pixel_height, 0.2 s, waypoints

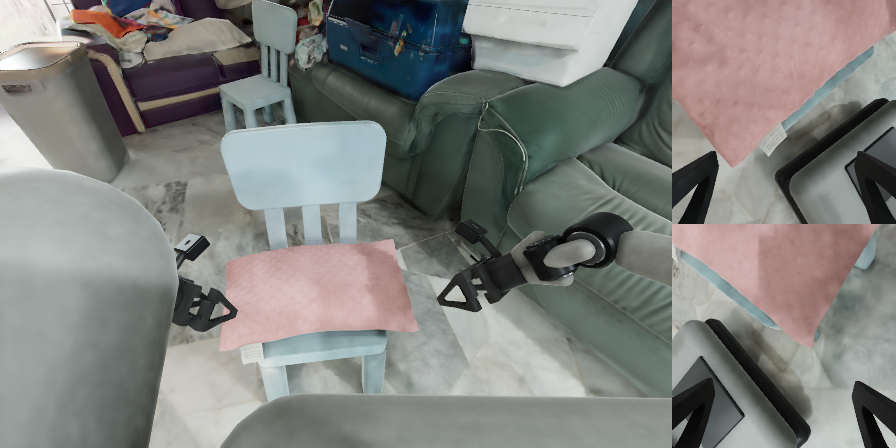R 224 535 366, -58 79 17, 69 37 63, 89. L -222 530 333, 52 79 31, 80 -33 -50, 89. Base. Camera 1005, 0 69 72, 100 0 0

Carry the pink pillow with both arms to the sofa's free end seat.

R451290461499512508500 L210308463500486492500 B500500500
